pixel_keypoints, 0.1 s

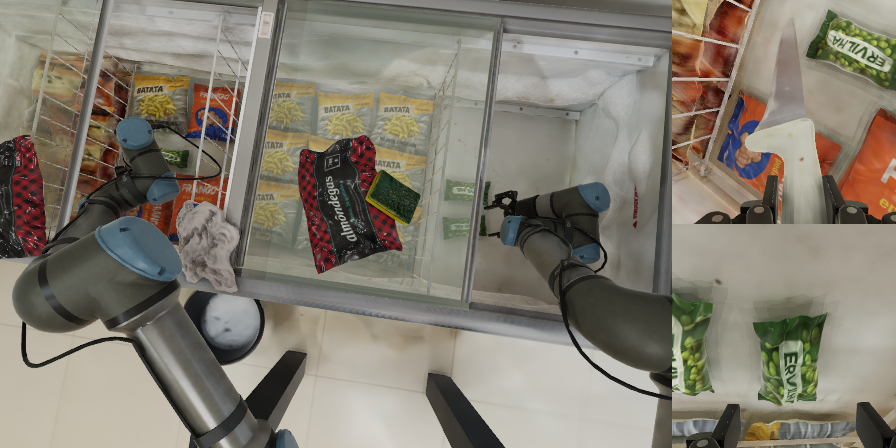R 461 -6 1213, -51 20 84, 8 98 -19, 79. L -561 -139 1181, -35 20 91, 89 -23 39, 32. Camera 1343, -6 -10 -99

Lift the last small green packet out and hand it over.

R687483500 L310406518318426511310428522
